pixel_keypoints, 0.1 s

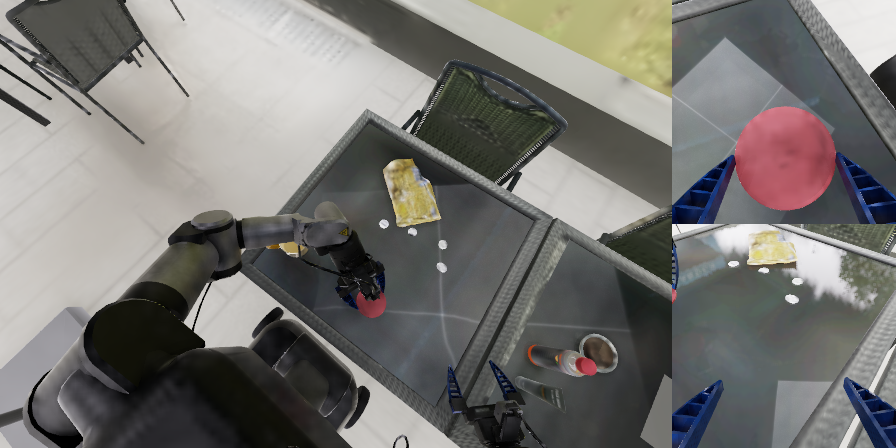R 348 372 686, -7 -67 74, 100 -9 1, 101. L 95 213 782, 37 79 48, -85 50 -16, 85. Camera 889, 0 -30 -95

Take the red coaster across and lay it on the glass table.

R650782501597711497645691506 L540576468543630473563612464
